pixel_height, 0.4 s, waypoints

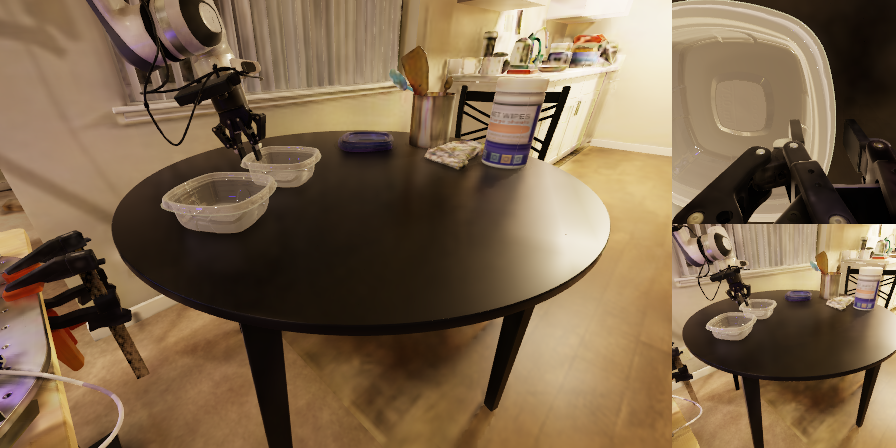R -213 196 725, 23 97 -6, -95 24 22, 35. Camera 248, -1 47 88, 100 2 0

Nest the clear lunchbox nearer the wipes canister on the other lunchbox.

R252157050500500500466
